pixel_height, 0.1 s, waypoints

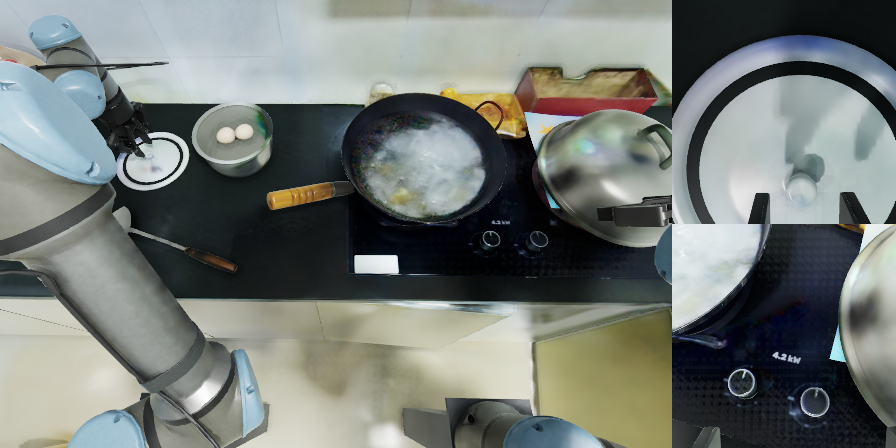R 456 483 268, -20 87 46, 96 9 26, 87. L -502 694 573, 0 100 0, 19 0 98, 40. Camera 741, -1 89 45, 100 1 0

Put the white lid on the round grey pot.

R622209258500501500501 L147152025500501501499
